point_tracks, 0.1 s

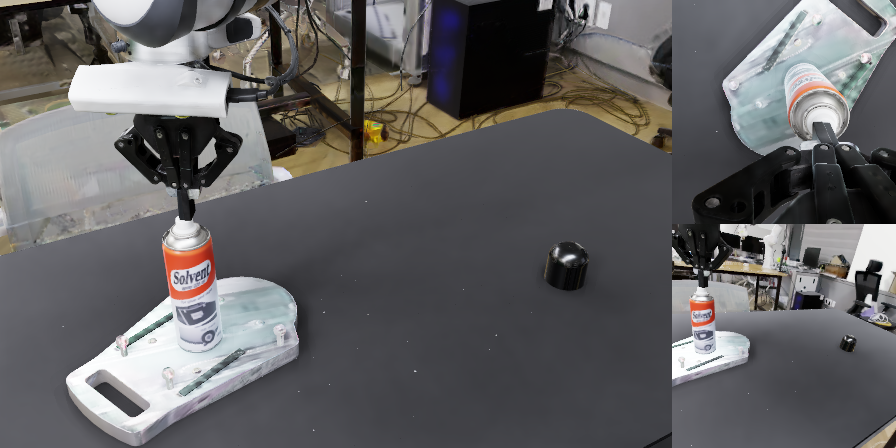R -156 -18 798, 0 85 53, -99 -6 9, 1. Camera 611, 0 -84 -54
0: (173.9, 99.1, 0.735)
1: (196.1, 207.2, 0.797)
2: (176.9, 206.1, 0.799)

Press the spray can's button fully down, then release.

0: (176.9, 107.1, 0.739)
1: (198.9, 213.8, 0.801)
2: (179.8, 212.6, 0.803)
